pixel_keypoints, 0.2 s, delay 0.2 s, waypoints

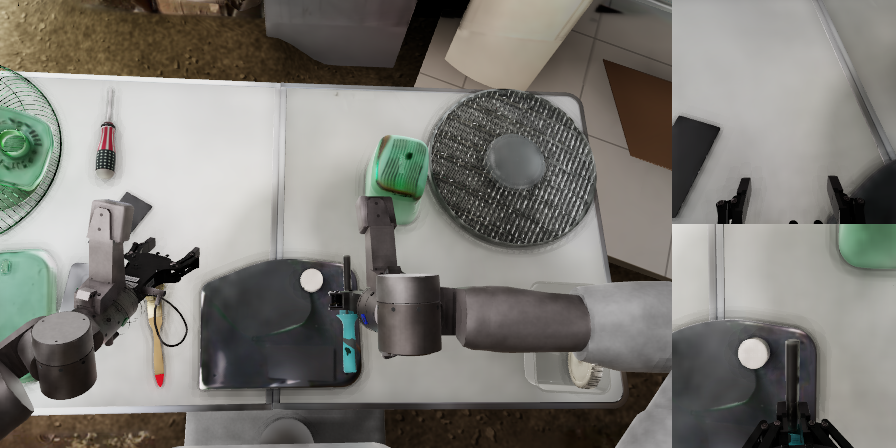R 20 114 790, -24 8 97, 97 4 24, 10. L -263 41 816, 23 -42 88, 97 20 -16, 70. Camera 878, 8 -29 -95

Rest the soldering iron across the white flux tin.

R496617539473606536486604533 L294598500362545500313530500
